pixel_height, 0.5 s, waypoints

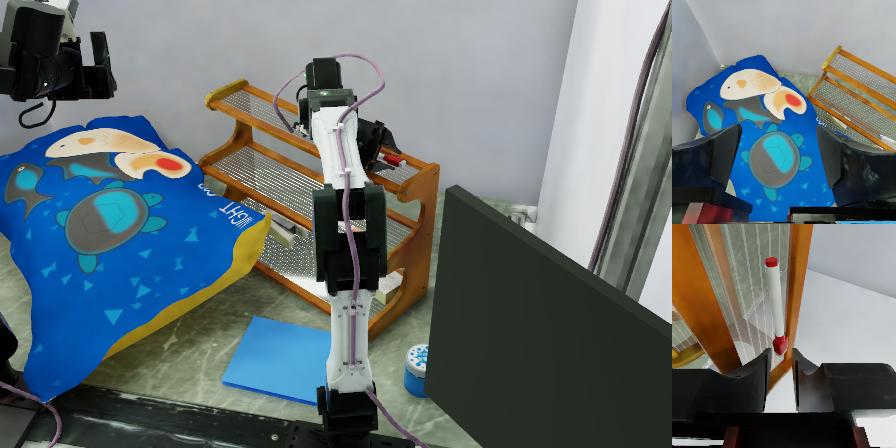R 91 720 1119, 45 66 60, 38 -75 54, 23. L -410 574 1117, 10 30 95, 99 -5 -9, 88. Camera 1030, 0 61 79, 100 0 0

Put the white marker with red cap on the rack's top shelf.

R382152335499503499501 L084082457500500500501
